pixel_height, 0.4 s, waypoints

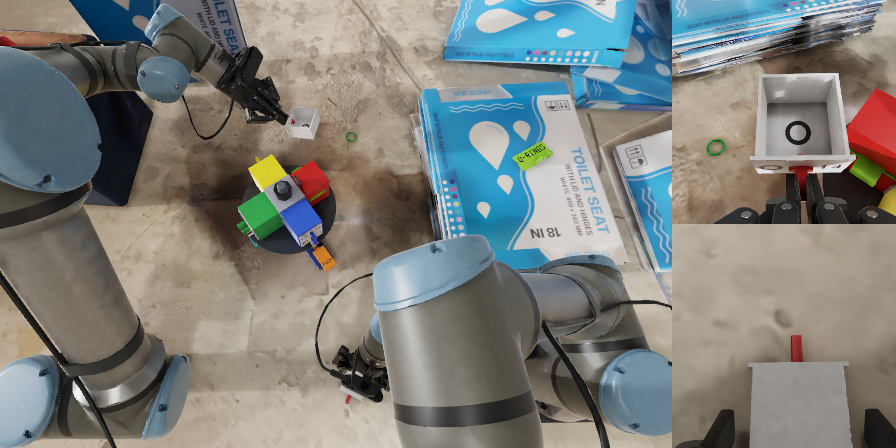R 62 919 -90, -19 89 -42, -91 0 42, 84. L -124 711 526, 68 71 -18, -26 0 -97, 8. Camera 945, 1 94 33, 100 -1 0

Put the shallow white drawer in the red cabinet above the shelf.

R356380021500500500499 L283119233500500500492
